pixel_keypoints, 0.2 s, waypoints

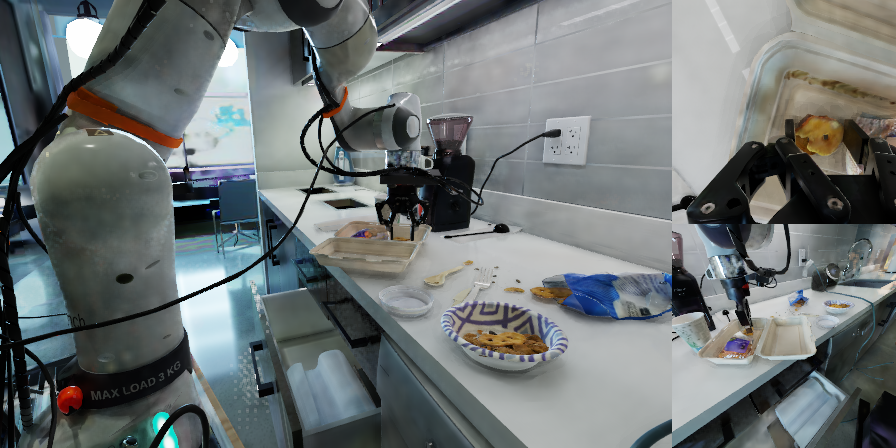R 170 33 909, 4 98 21, -99 1 10, 44. Camera 290, -4 -97 -24

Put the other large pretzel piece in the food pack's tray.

R566453509577521512555521511
